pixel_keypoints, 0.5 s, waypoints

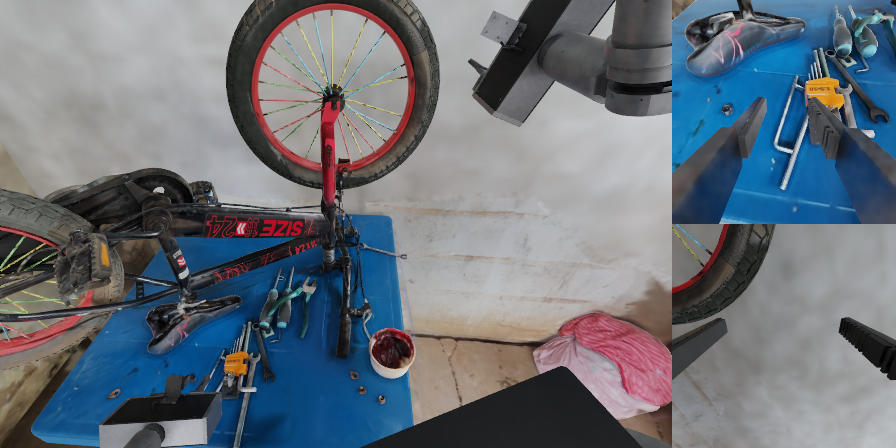R 237 -291 478, 1 -62 78, 35 -73 -59, 92. L -289 323 663, -5 0 100, 100 -4 5, 34. Base. Head -19 38. Camera 748, 0 -78 -62

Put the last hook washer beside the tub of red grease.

R695232500636265497682150503 L262794531290742524257767487 E500500
